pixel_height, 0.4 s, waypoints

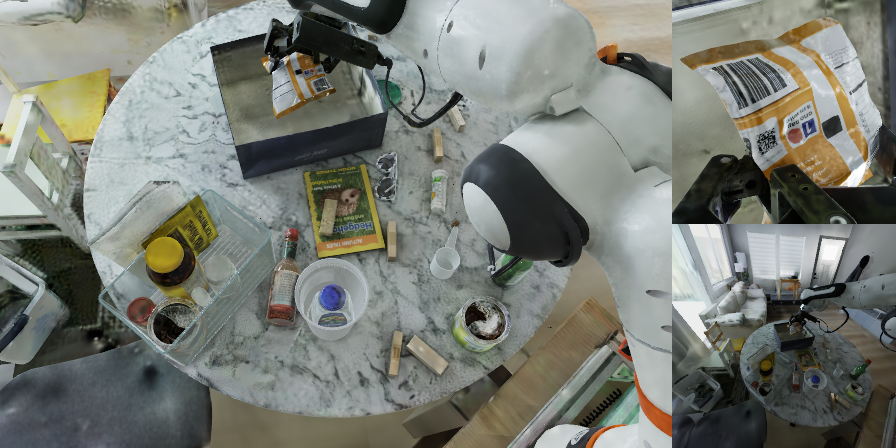R -69 679 659, -42 91 -5, -90 -42 -6, 66. Camera 848, 2 89 45, 100 -3 0

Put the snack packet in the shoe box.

R291098104500495500501
